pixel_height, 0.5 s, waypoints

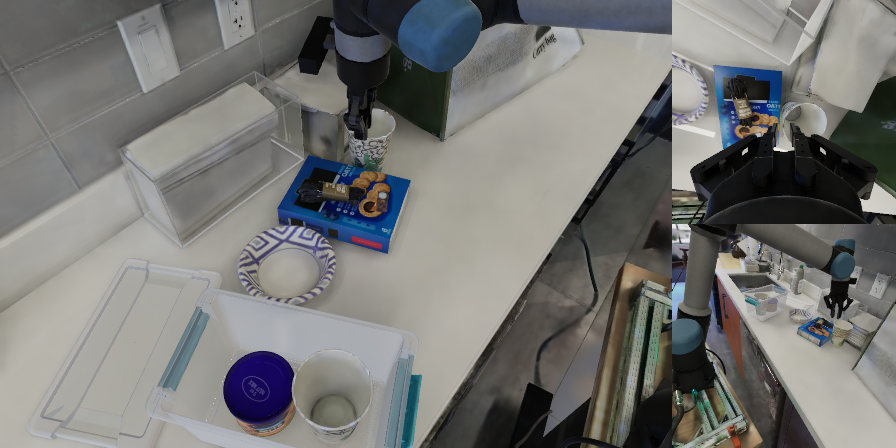R 44 462 601, 5 99 16, 27 -17 95, 21. Camera 607, 0 77 64, 100 0 0

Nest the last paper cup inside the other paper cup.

R365139110500500500499
